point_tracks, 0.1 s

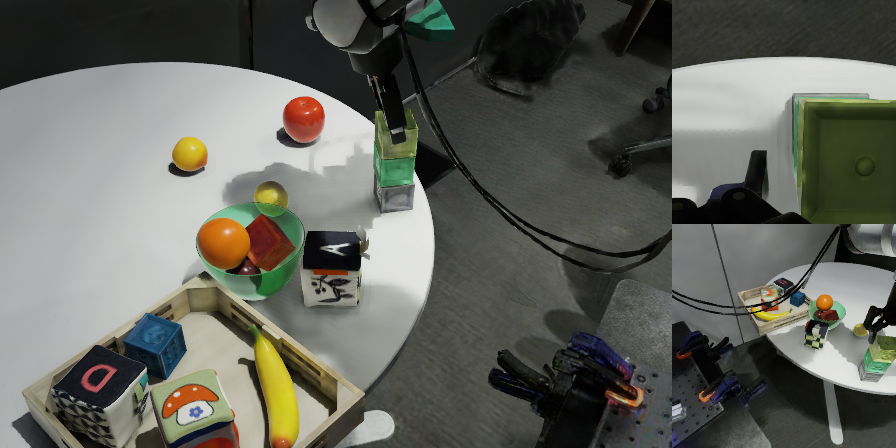R 86 -149 1190, 23 70 68, 17 66 -73, 84. Camera 830, 0 -75 -66
0: (377.2, 58.2, 1.109)
1: (385.6, 106.2, 1.228)
2: (401.0, 145.0, 1.152)

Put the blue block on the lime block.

0: (375.0, 42.5, 1.082)
1: (384.0, 93.1, 1.202)
2: (398.0, 132.5, 1.125)
